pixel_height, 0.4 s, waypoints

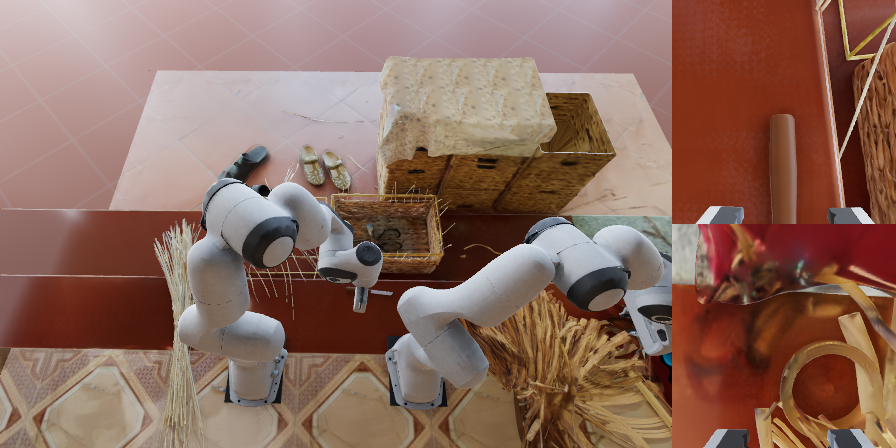R 888 1155 260, -10 100 0, 4 1 -100, 38. L 76 1193 394, -2 100 2, 13 -1 99, 39. Camera 1385, -1 88 47, 100 1 0

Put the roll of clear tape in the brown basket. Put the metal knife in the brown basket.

R629325224499499501501 L363287185499499498501
